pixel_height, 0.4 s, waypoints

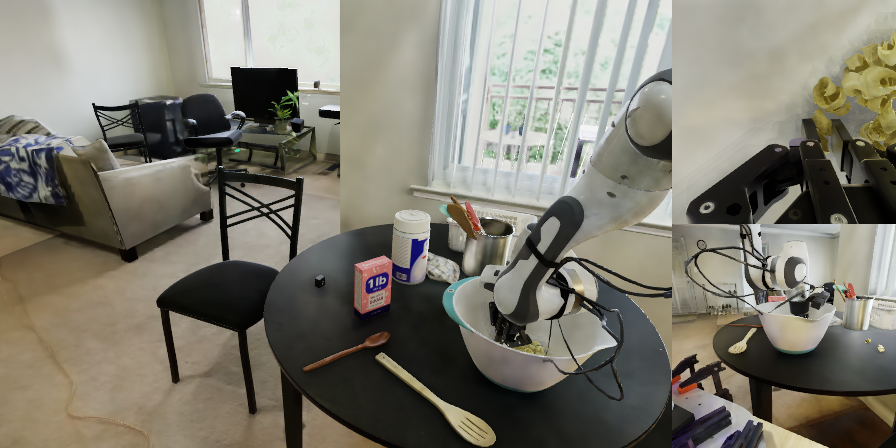R 394 676 785, -2 98 21, 26 21 -94, 15. Camera 701, 0 42 91, 100 0 0

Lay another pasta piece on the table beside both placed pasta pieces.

R522295173493529505501
